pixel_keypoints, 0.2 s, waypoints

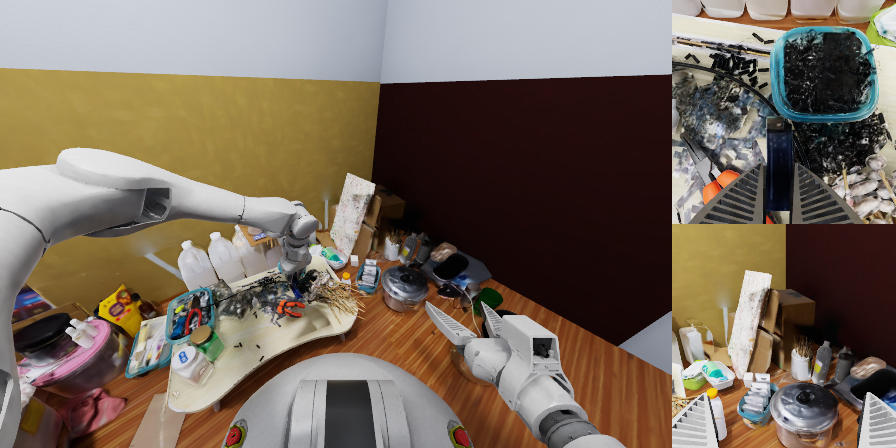R 288 200 489, 1 -23 97, 100 0 -1, 119. L -163 209 779, -19 67 72, 79 -33 52, 21. Base. Camera 706, 0 -84 -55

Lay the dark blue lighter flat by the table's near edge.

L459562482462584480454590488
